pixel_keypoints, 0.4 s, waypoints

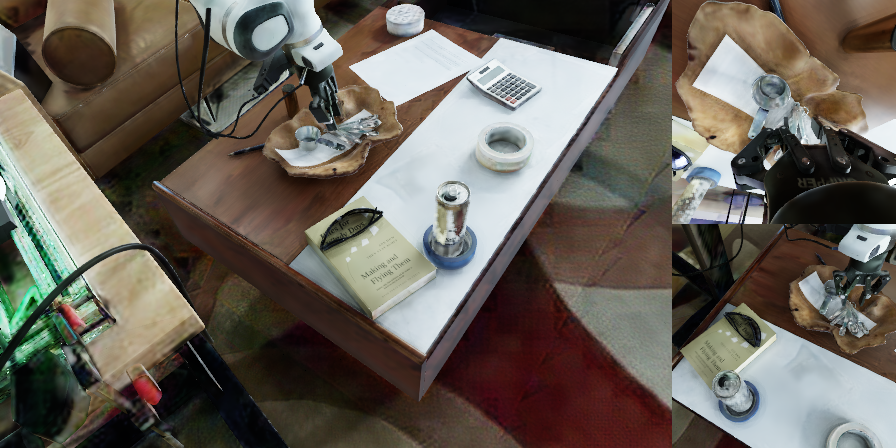R -6 -235 1037, 30 61 74, 17 -79 58, 44. Camera 721, -11 -61 -78

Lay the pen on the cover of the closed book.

R443244443460331453461307451
